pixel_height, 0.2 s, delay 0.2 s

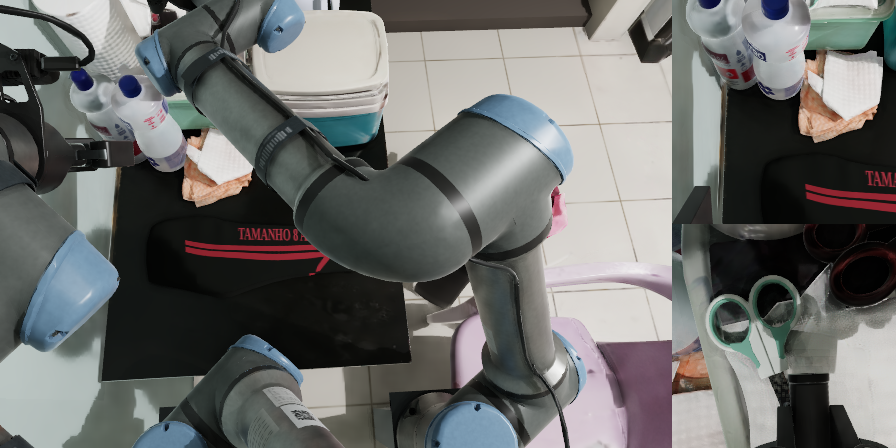R -226 779 602, -30 95 5, 17 0 99, 18. L -289 547 281, -4 88 47, 100 2 5, 88. Camera 975, 2 94 34, 100 -2 0

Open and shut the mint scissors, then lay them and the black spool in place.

R202055204500500500482
